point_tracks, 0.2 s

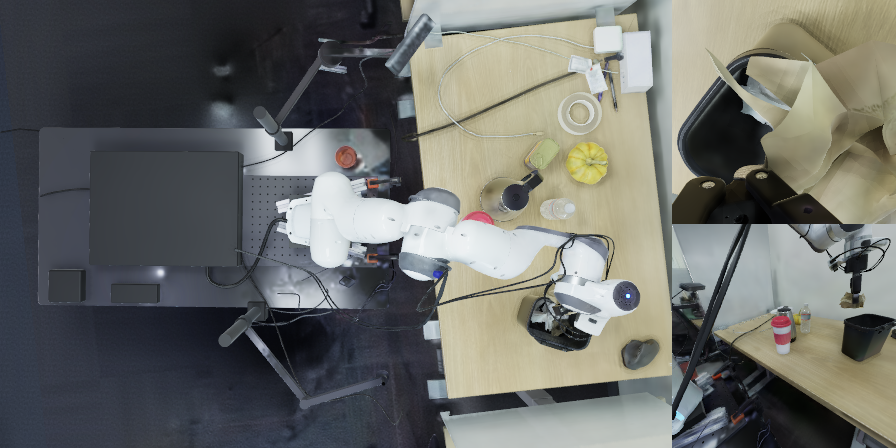R 663 224 1748, -1 16 99, 93 -36 7, 71. Camera 1997, -2 0 -100
0: (587.1, 301.2, 1.629)
1: (555.2, 308.8, 1.745)
2: (584.2, 296.8, 1.751)

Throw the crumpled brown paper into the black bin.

0: (587.2, 312.9, 1.635)
1: (560.1, 315.3, 1.752)
2: (577.4, 311.3, 1.755)
